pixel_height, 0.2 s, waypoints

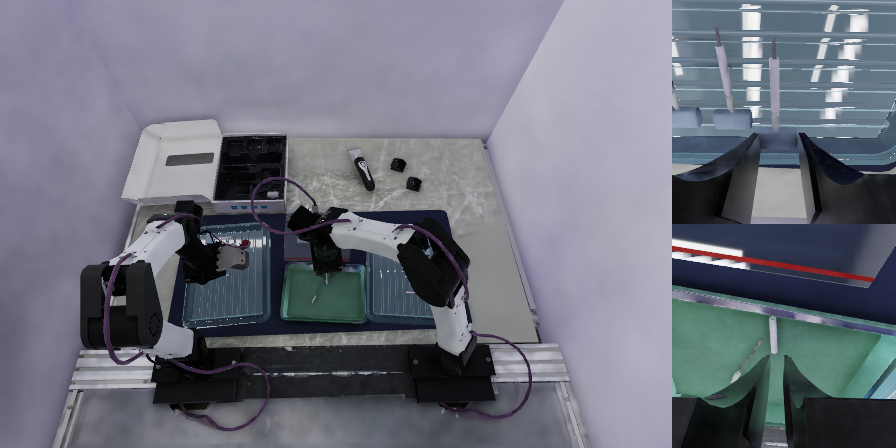R 1 922 403, -1 98 19, 99 -2 16, 12. L -320 917 393, 20 98 2, 11 0 -99, 31. Camera 965, 2 86 52, 100 -3 0

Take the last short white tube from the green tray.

R328274032500500501499 L207280030499500500469
